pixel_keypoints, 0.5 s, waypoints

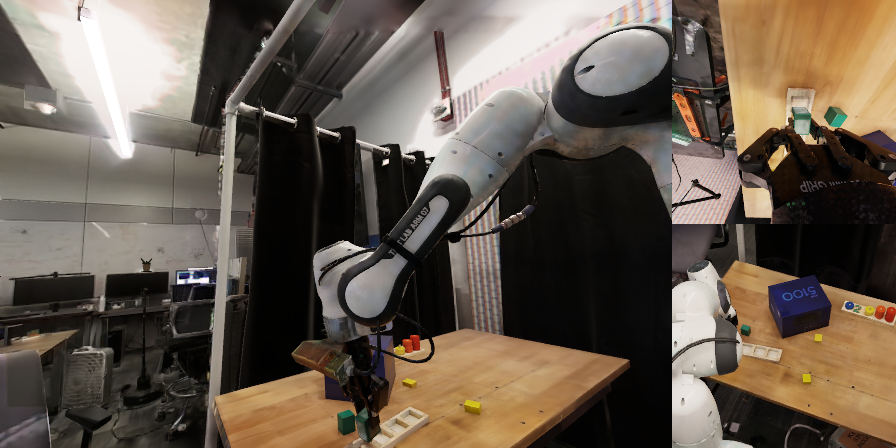R 62 378 533, 22 98 -1, -63 15 76, 27. Camera 366, -5 -99 14

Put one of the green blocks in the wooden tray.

R516699507533791526526785488
